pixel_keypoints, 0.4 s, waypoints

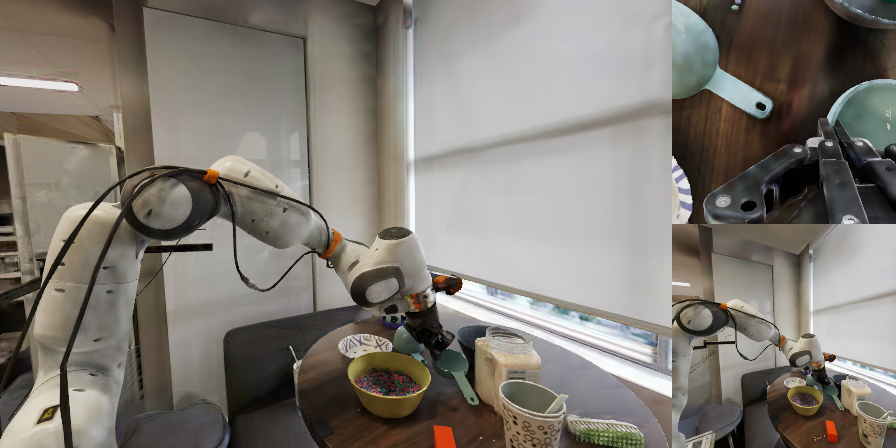R 242 316 737, 36 87 35, 63 5 -77, 4. Camera 434, -3 -100 -7

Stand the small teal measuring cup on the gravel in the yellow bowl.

R585607491594664486600668494
